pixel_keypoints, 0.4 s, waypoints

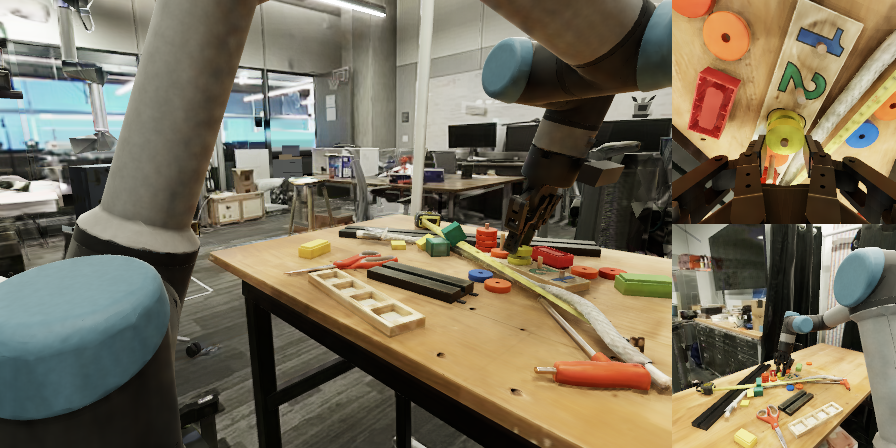R 305 27 640, -18 89 43, -77 14 -62, 33. Camera 218, -2 -98 -21

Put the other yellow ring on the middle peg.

R711428502691524508672534495
